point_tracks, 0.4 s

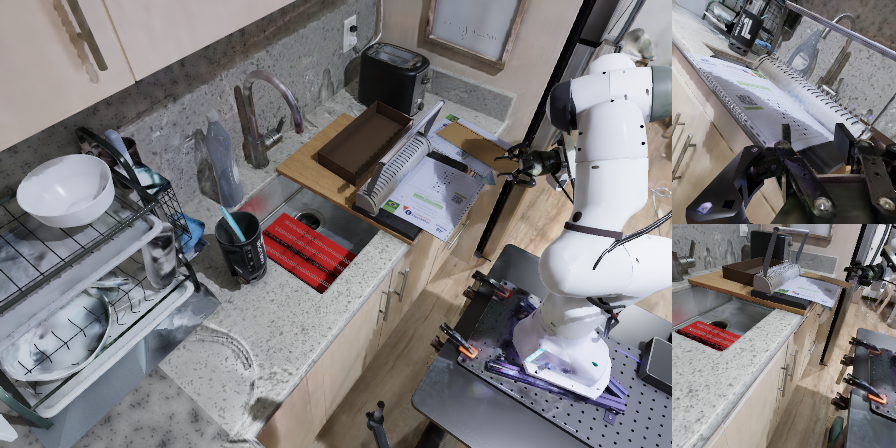R 482 -167 1221, -99 10 -4, -11 -98 16, 45. Camera 1074, 0 -64 -77
0: (539.9, 163.2, 1.226)
1: (501.9, 177.8, 1.216)
2: (498.2, 156.5, 1.227)

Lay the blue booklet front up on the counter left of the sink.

0: (558.8, 189.7, 1.202)
1: (518.6, 182.8, 1.188)
2: (517.9, 170.5, 1.234)
